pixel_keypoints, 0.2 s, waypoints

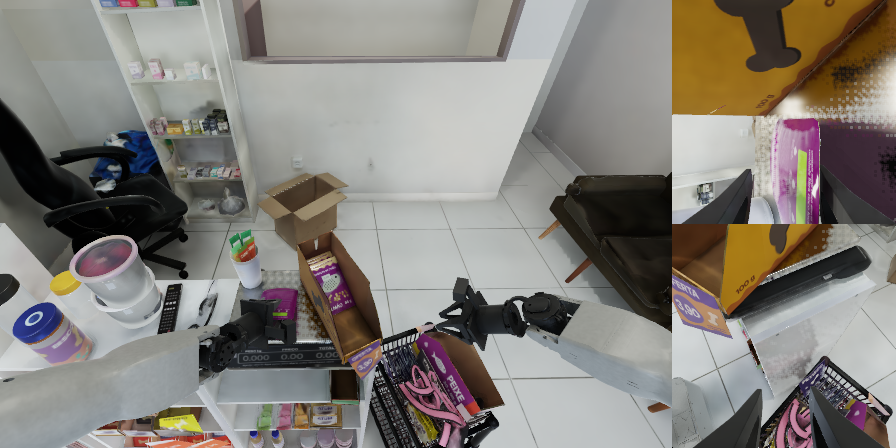R 241 219 748, -68 24 70, 47 -60 65, 29. L -140 206 798, 44 -14 89, 3 99 14, 39. Base. Camera 852, 0 -74 -67

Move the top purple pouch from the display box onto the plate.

R660644499603661497610631502 L409669499443656499442617499 B500500499
